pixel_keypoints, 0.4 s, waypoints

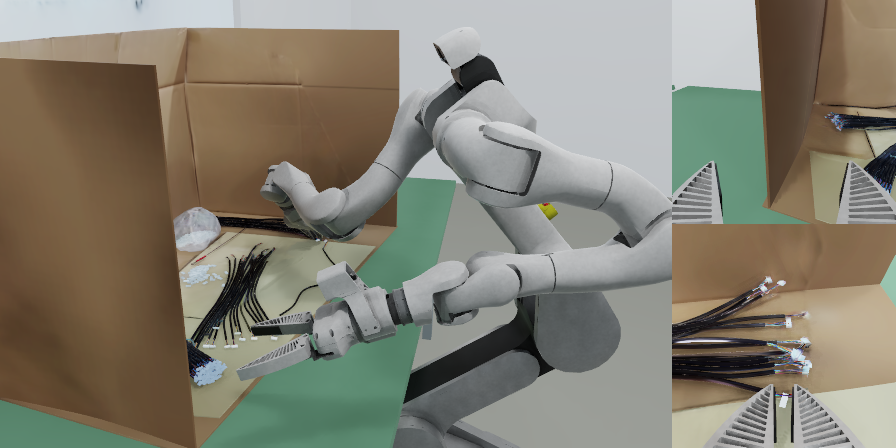R -59 36 1939, 29 43 86, 92 13 -37, 16. L -138 205 1018, -94 30 15, 4 -35 94, 119. Base. Camera 718, 0 -94 -34

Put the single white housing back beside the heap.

R469493501475516502487519500 L485658500 B500500500
